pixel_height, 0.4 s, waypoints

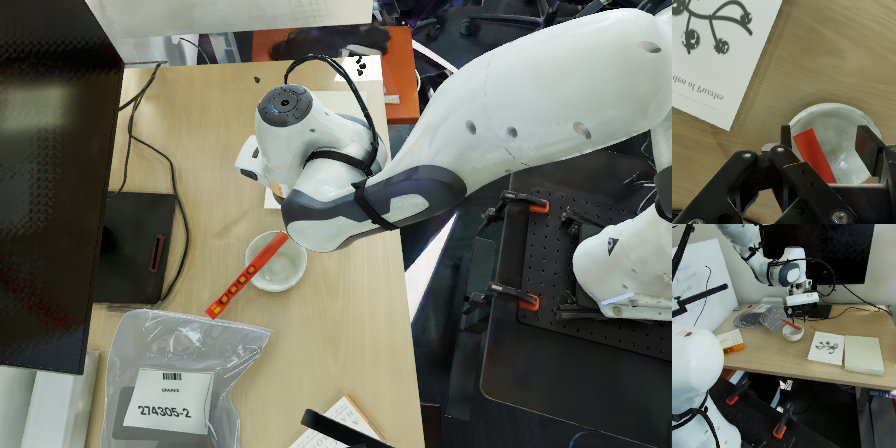R -74 795 336, -3 100 -2, 40 0 -92, 54. Camera 950, 0 93 38, 100 0 0

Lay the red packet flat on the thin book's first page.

R239261166502452496500
